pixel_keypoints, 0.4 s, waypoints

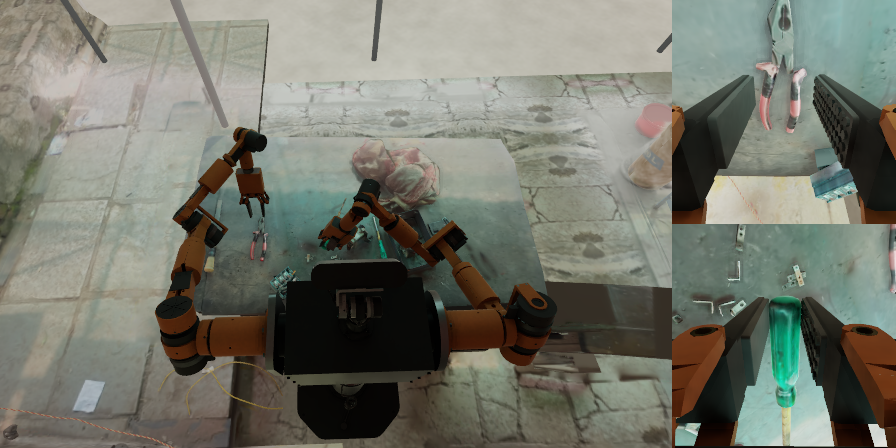R -34 73 1290, -31 34 88, -88 -47 -13, 21. L -294 -40 1390, 1 74 68, 100 -3 1, 39. Camera 1322, -1 -46 -89

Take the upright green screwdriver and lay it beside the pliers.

R500526495491544494486541495 L416447501431485501412485501
